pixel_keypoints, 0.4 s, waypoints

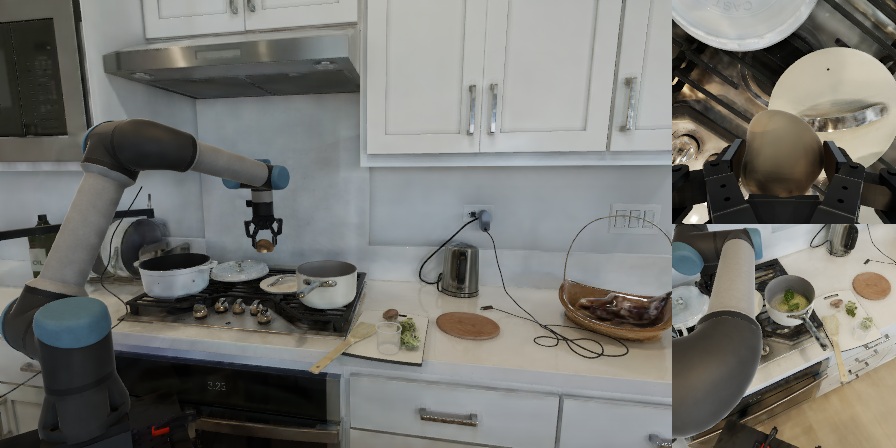R -259 72 1354, 2 98 17, 92 -8 39, 59. Camera 512, -1 -99 -17

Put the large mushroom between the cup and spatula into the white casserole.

R373481526363530523386527526
